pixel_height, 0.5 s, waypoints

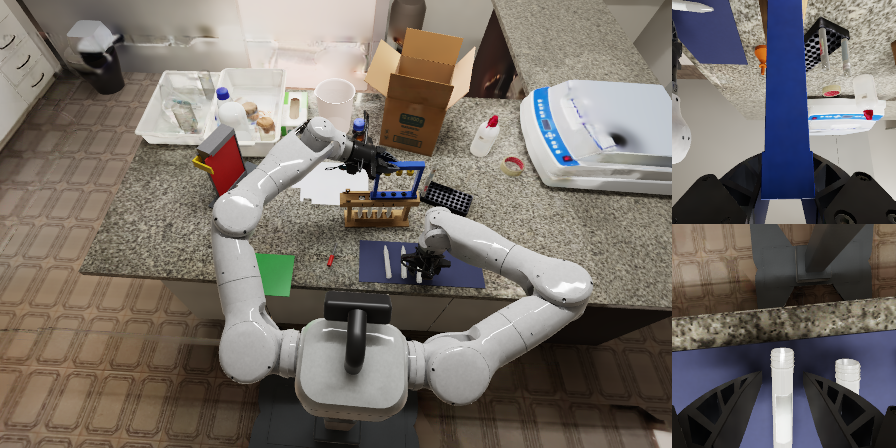R 289 1062 492, -1 100 -9, -99 0 15, 35. L 191 791 711, 90 43 2, -2 0 100, 20. Camera 1079, 1 84 54, 100 -1 0

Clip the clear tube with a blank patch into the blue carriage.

R420273017500499500465 L397166288500500500480
